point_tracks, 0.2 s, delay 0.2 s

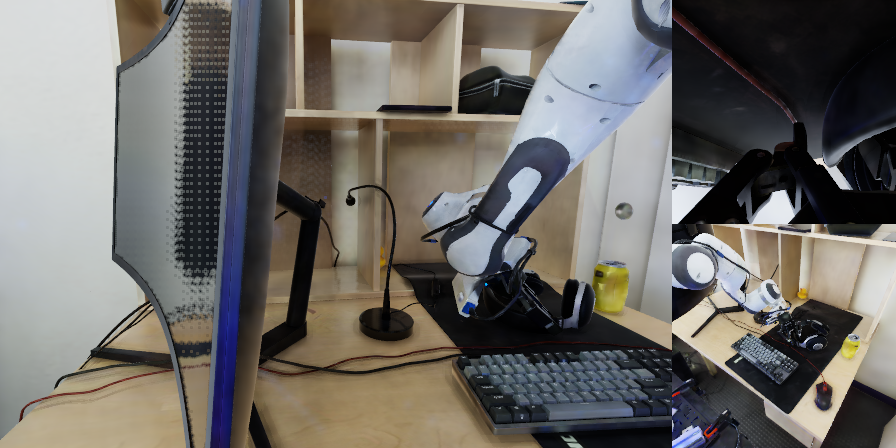R 441 202 648, 71 70 2, 26 -29 92, 44. Camera 343, 0 -99 -17
0: (508.7, 281.5, 0.645)
1: (555.7, 331.4, 0.618)
2: (544.1, 313.5, 0.677)

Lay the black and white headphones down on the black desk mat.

0: (498.9, 253.2, 0.638)
1: (546.0, 302.3, 0.611)
2: (535.0, 286.6, 0.671)
